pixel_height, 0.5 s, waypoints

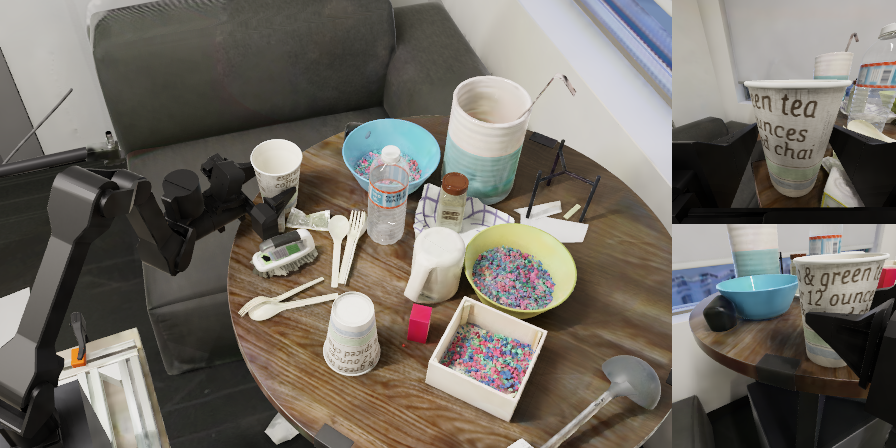R -103 926 908, 79 -1 61, 61 1 -79, 78. Camera 989, 0 76 66, 100 0 0

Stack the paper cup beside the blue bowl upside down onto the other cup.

R277179062500500500490
